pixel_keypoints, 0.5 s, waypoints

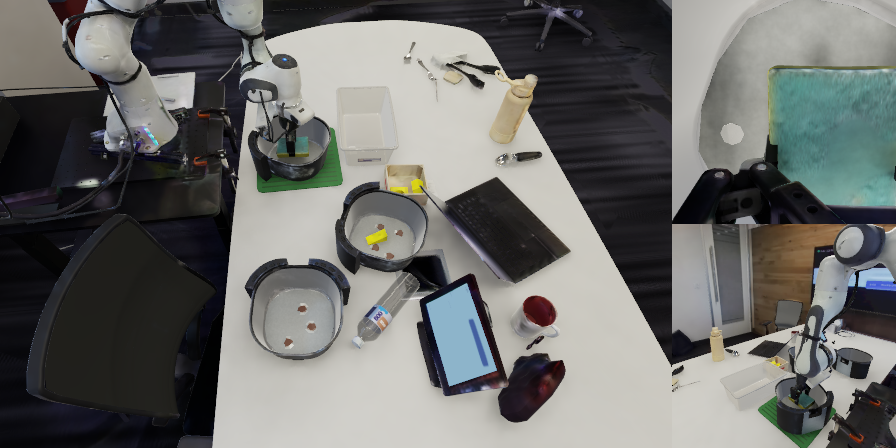R -152 -268 1438, -3 56 83, -3 -83 56, 71. Camera 1120, 0 -55 -83

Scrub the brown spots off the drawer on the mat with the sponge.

R458363527460406534460391518
